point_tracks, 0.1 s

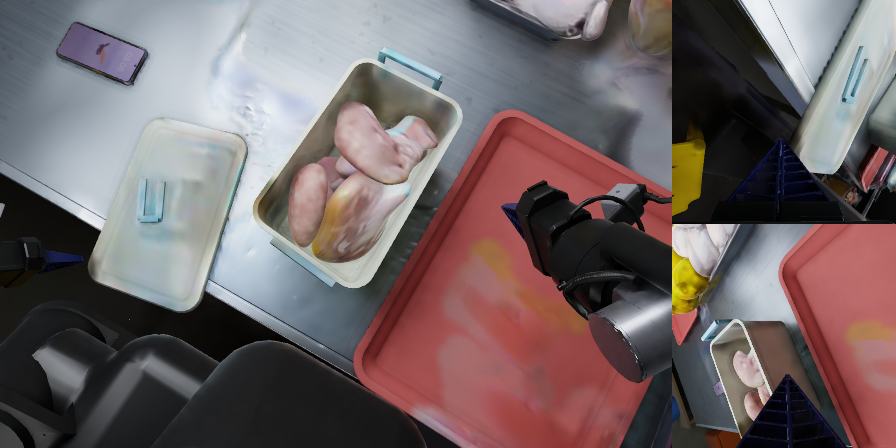R 237 -22 696, -15 -40 90, 42 80 43, 0. L -461 62 902, 59 -7 81, 73 -40 -56, 3. Camera 914, 0 -20 -98
0: (555.9, 246.6, 0.587)
1: (506.8, 202.0, 0.692)
2: (510.8, 213.9, 0.700)
10: (1.4, 268.5, 0.805)
11: (79.7, 256.7, 0.895)
12: (74.0, 261.4, 0.908)

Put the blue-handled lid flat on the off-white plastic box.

0: (555.9, 246.6, 0.587)
1: (506.9, 202.0, 0.692)
2: (510.9, 213.9, 0.700)
10: (-3.7, 278.8, 0.810)
11: (78.1, 259.2, 0.886)
12: (69.2, 268.9, 0.915)
